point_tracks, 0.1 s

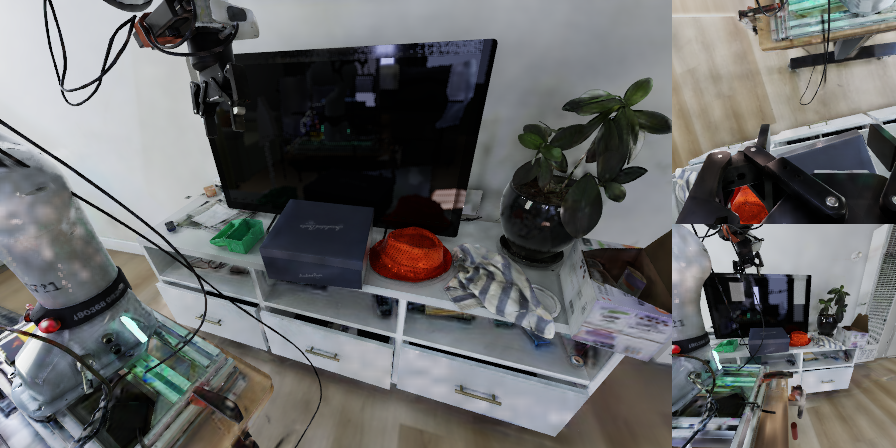R -208 -168 536, 8 97 22, -79 -7 61, 87. Camera 640, -6 -83 -55
0: (213.7, 64.7, 0.509)
1: (242.0, 131.0, 0.503)
2: (210.5, 137.8, 0.569)

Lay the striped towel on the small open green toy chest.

0: (220.1, 65.3, 0.517)
1: (248.1, 131.3, 0.514)
2: (216.3, 137.1, 0.579)
